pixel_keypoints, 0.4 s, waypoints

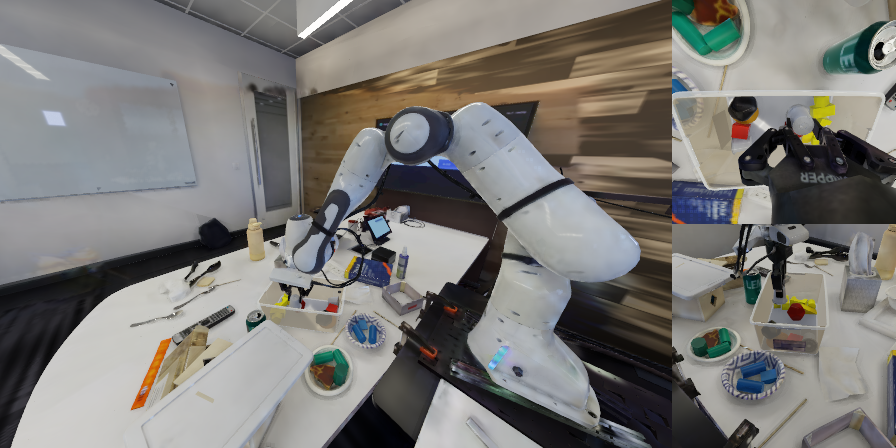R -159 292 761, -12 92 37, -98 -17 10, 41. Camera 649, 3 -94 -34

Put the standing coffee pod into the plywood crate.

R498544523498583524493584514
